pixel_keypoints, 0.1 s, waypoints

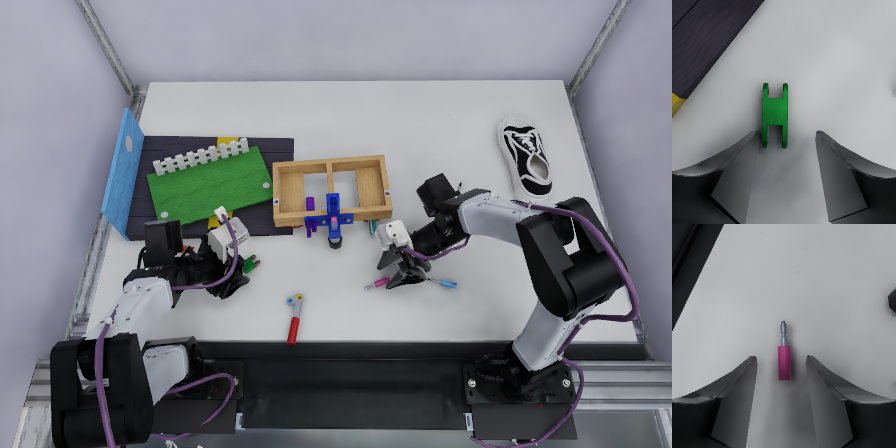R 101 102 980, -80 52 31, -34 -81 47, 42. L -200 93 1002, 65 -14 75, 63 65 -42, 48. Camera 955, -2 -48 -88

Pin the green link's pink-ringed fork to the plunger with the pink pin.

R600536520555598521544562517 L355586520414578517397547512
